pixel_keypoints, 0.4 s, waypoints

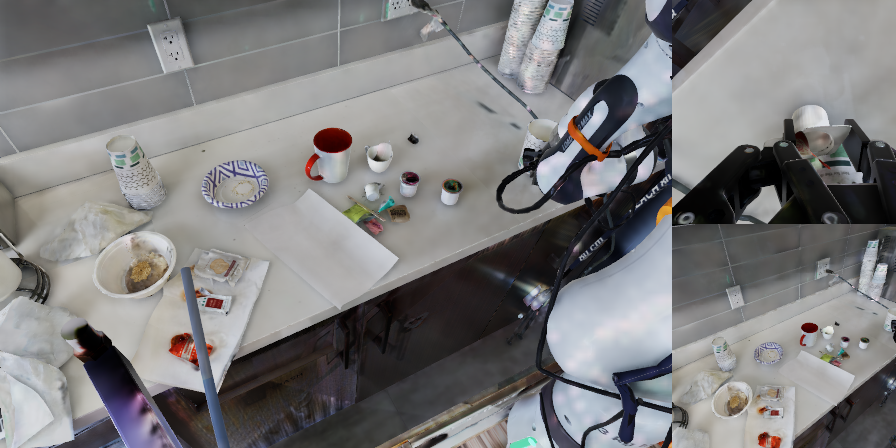R 490 -119 1020, 12 26 96, -96 -21 18, 41. Camera 747, 0 -63 -78

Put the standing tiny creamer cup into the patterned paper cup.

R725394500710427503702424496
